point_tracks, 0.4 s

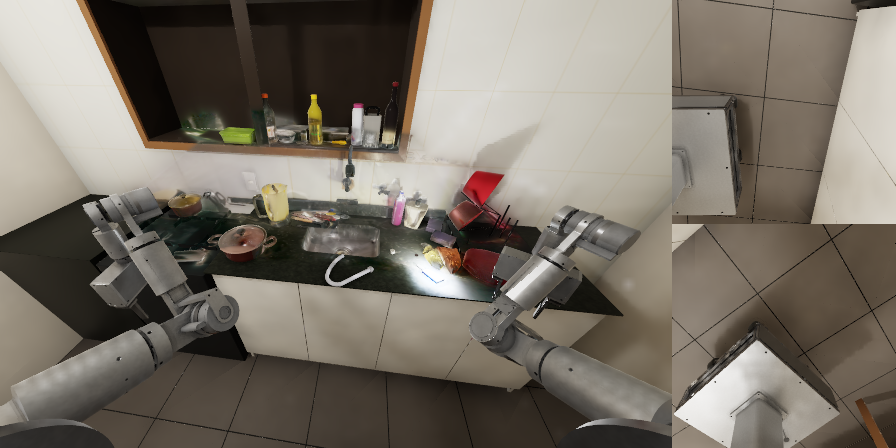R 537 240 686, 2 85 52, 73 34 -59, 96. L -535 222 676, -2 81 58, 2 -58 81, 96. Base. Head 0 36. Camera 805, 0 -81 -58
0: (532.1, 274.3, 0.624)
1: (493.0, 293.8, 0.720)
2: (539.2, 314.9, 0.652)
10: (135.6, 271.1, 0.606)
11: (167.5, 283.6, 0.723)
12: (141.4, 317.0, 0.629)
base: (0.000, 0.000, 0.000)
head: (0.000, 0.620)

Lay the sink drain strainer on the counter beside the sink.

0: (532.2, 274.3, 0.623)
1: (493.1, 293.8, 0.720)
2: (539.4, 314.9, 0.652)
10: (135.5, 271.1, 0.606)
11: (167.5, 283.6, 0.723)
12: (141.4, 317.1, 0.629)
base: (0.015, 0.013, 0.036)
